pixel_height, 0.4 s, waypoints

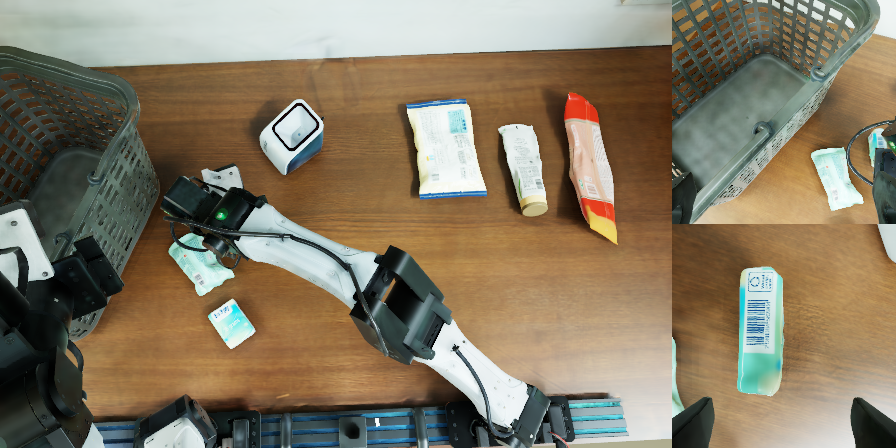R -163 839 329, -7 90 44, 94 -8 32, 68. L -317 544 170, -32 62 72, 91 0 41, 89. Camera 919, 0 93 36, 100 0 0

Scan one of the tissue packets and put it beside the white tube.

R237221077500499502501 L053258375500500500501
